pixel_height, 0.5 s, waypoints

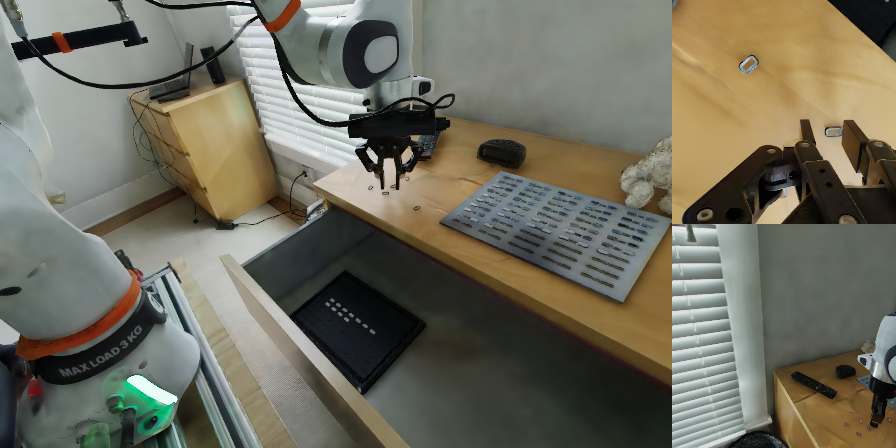R 57 372 606, -3 100 0, -98 -3 22, 27. Camera 407, -10 60 79, 99 16 0

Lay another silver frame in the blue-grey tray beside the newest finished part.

R385182030500493497499
